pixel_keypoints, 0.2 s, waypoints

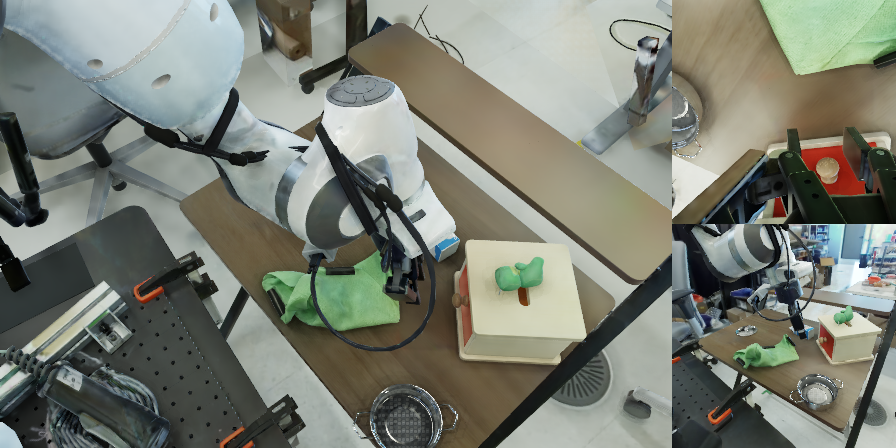R 114 90 770, 26 65 71, 26 -76 60, 38. Camera 791, 0 -54 -84

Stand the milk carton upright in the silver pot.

R565429602575540574593505564
